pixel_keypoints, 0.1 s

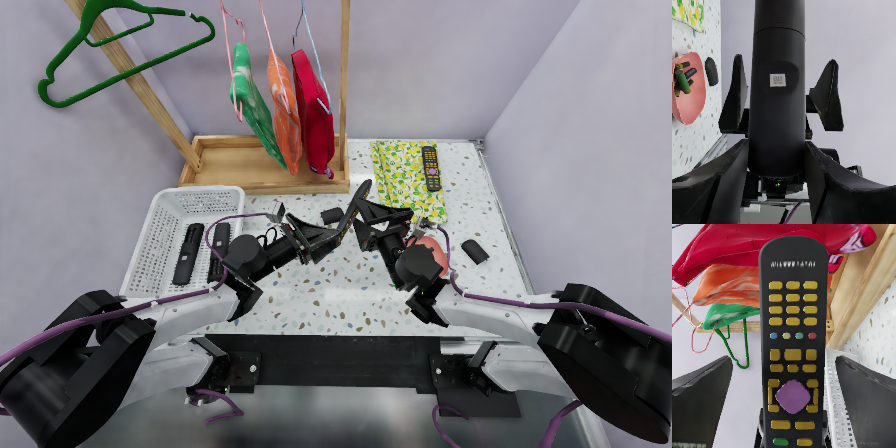R 57 -28 581, -30 -84 46, -2 49 87, 83. L -6 29 557, 82 -50 29, -2 -52 -85, 47. Camera 703, 0 -47 -88

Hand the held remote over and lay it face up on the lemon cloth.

R543549510525463507522499515 L451562501497516537498522466
